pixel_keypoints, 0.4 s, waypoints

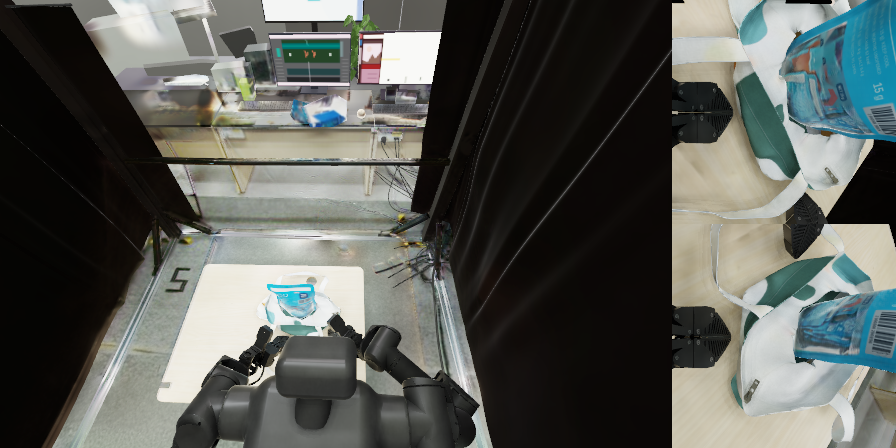R -19 457 1191, -44 18 88, 67 -59 46, 0. L -208 482 1174, 35 5 93, 85 41 -34, 0. Camera 1244, -2 -63 -78

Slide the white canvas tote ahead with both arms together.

R509659514494655513497650513 L435679514453666512449662512
